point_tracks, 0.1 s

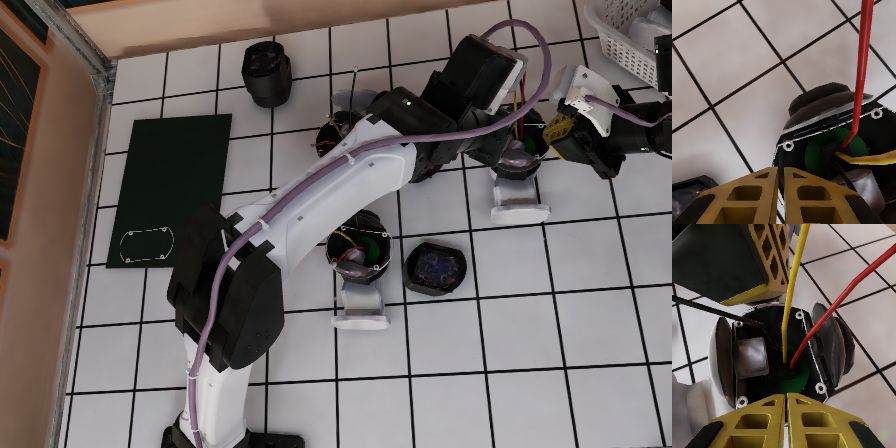R 277 -113 823, -62 -4 78, 39 -88 26, 0. L 197 -132 843, 47 -17 86, 82 45 -36, 0. Camera 877, -20 -37 -91
0: (646.1, 128.3, 0.729)
1: (550.2, 142.2, 0.821)
2: (554.8, 129.0, 0.826)
10: (457.9, 127.8, 0.739)
11: (493.2, 126.7, 0.839)
12: (479.4, 120.7, 0.847)

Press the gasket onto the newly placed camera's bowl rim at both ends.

0: (642.1, 133.5, 0.746)
1: (548.7, 149.0, 0.837)
2: (553.2, 136.2, 0.843)
10: (458.8, 133.4, 0.760)
11: (493.4, 134.6, 0.860)
12: (480.1, 128.5, 0.868)
